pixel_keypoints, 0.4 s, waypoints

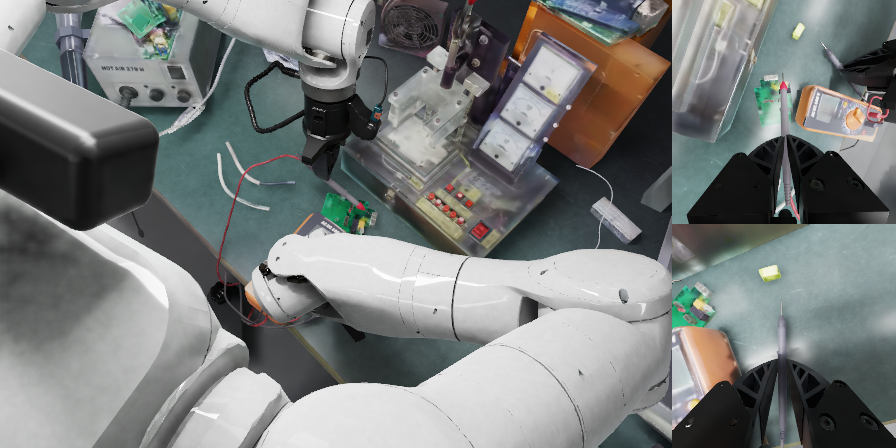R 16 120 892, 24 23 94, 44 84 -31, 10. L -18 -78 910, -4 67 74, -37 68 -64, 10. Camera 860, 0 -48 -88

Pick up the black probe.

R524565486522582488531596492 L489336503485433506490422499
